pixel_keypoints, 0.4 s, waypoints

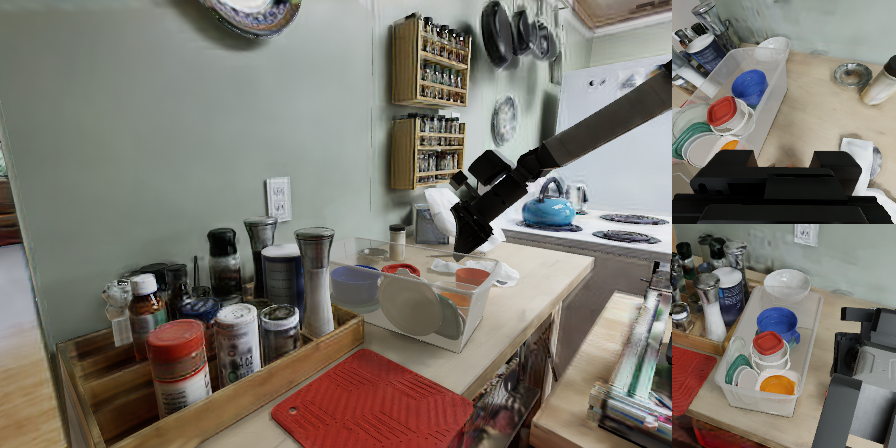R 275 72 724, -73 65 21, 29 2 96, 26. Camera 312, -2 -98 -21

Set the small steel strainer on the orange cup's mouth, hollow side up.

R644493521593520594600528565
